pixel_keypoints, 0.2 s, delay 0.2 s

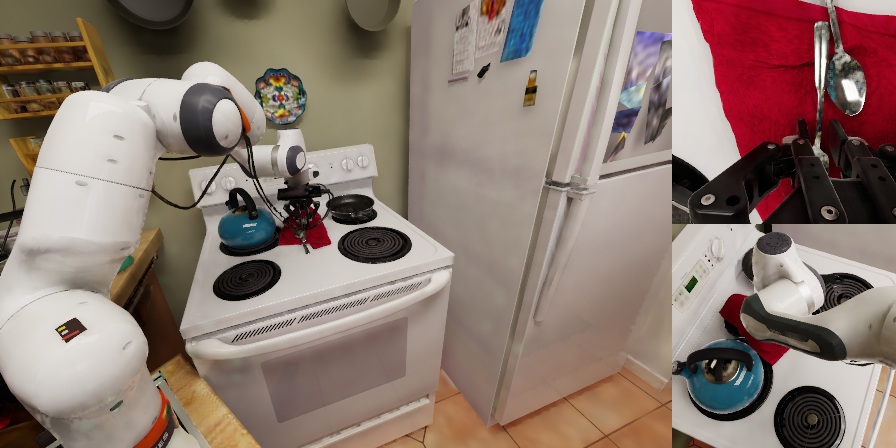R -116 1 1019, 9 86 50, -100 8 3, 22. Camera 462, -9 -90 -43

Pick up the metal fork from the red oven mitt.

R464457498473500498465501498
